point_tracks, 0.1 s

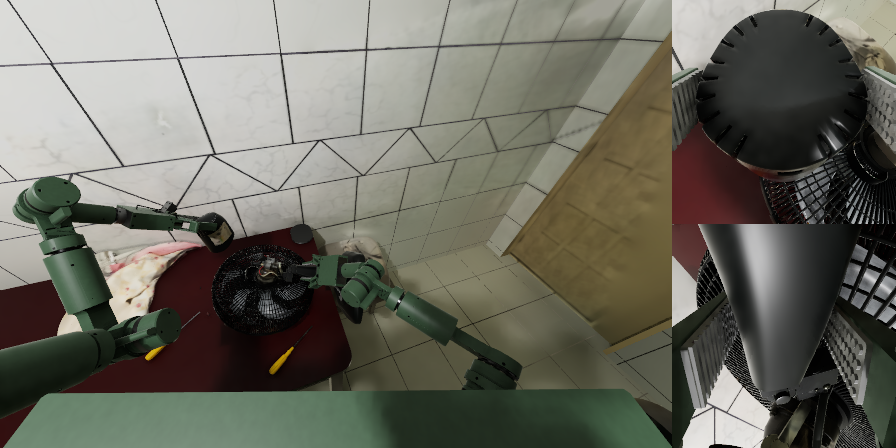R -114 177 854, -62 17 77, -9 95 -29, 47. L -421 -2 745, 45 8 89, 86 24 -45, 80. Base. Camera 846, 0 -74 -68
0: (324.1, 271.1, 0.762)
1: (306.6, 262.6, 0.863)
2: (304.3, 280.6, 0.844)
10: (166.1, 220.1, 0.638)
11: (216.5, 227.3, 0.722)
12: (198.0, 219.9, 0.767)
base: (0.000, 0.000, 0.000)

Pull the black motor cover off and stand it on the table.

0: (324.1, 271.0, 0.762)
1: (305.9, 268.5, 0.857)
2: (305.2, 274.5, 0.851)
10: (157.6, 241.9, 0.680)
11: (202.1, 242.4, 0.784)
12: (184.2, 240.4, 0.807)
